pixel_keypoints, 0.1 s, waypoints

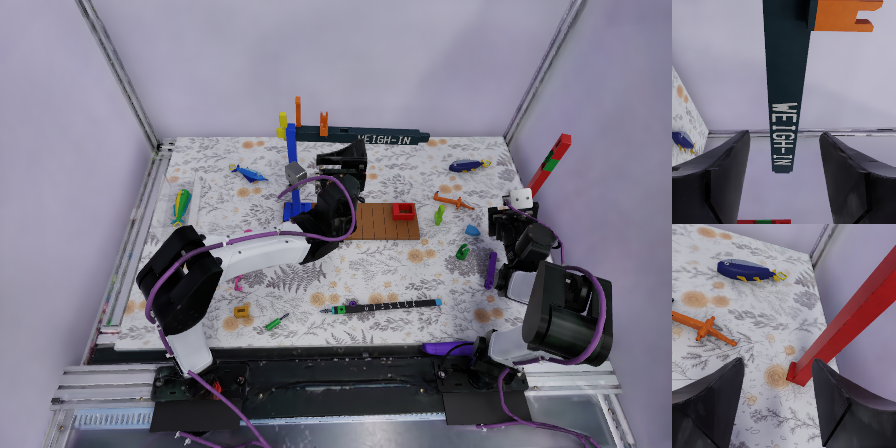R 423 -35 952, 9 -78 61, 95 -12 -29, 53. L 43 -152 824, -2 -82 57, 4 -57 -82, 53. Camera 899, 2 -57 -82

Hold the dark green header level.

R680541526659485524689486530 L522456501522370497519410503
